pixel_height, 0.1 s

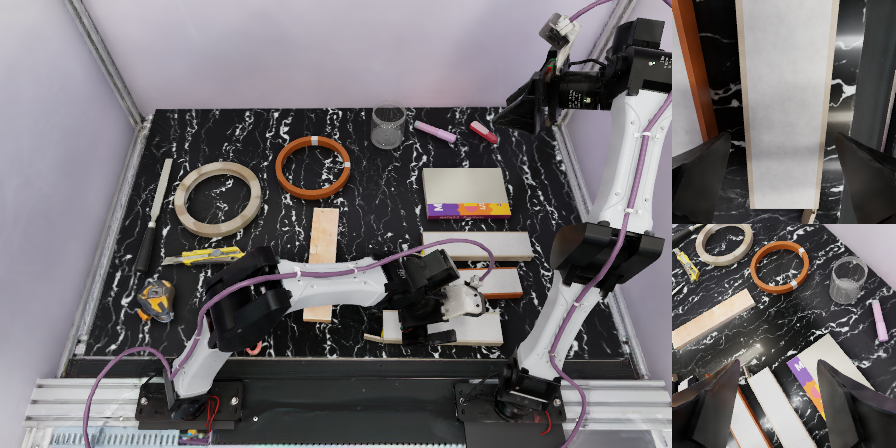R 283 583 588, -81 37 45, 53 15 84, 62. L 158 914 324, 49 87 -1, -1 -1 -100, 87. Camera 949, -1 85 52, 100 2 0

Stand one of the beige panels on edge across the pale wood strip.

R506108366500500500499 L418325022500500502500
